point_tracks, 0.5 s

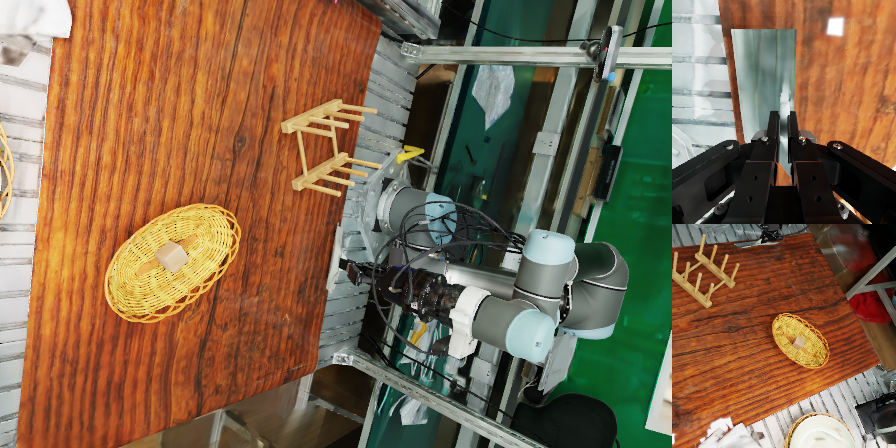R 22 83 914, -74 -24 63, -65 0 -76, 9. Camera 578, 78 23 -58
0: (395.0, 283.2, 0.839)
1: (351.0, 264.0, 0.925)
2: (342.3, 265.1, 0.903)

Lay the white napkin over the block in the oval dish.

0: (406.3, 287.4, 0.824)
1: (359.3, 267.7, 0.907)
2: (353.1, 268.6, 0.892)
